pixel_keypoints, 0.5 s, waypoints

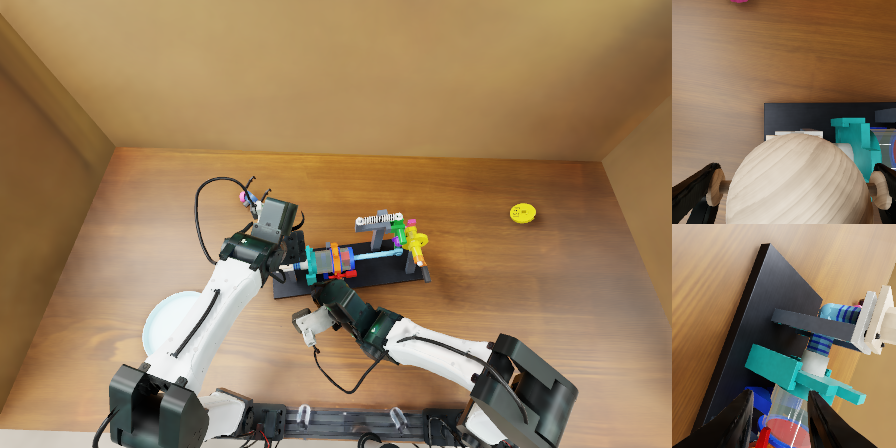R -42 161 824, -51 -18 84, -39 -82 -41, 32. L -134 53 793, -7 -1 100, 99 -12 6, 82. Camera 895, 0 -49 -87

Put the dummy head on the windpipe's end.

R509631500488615502477587498 L436542503467530503417539502
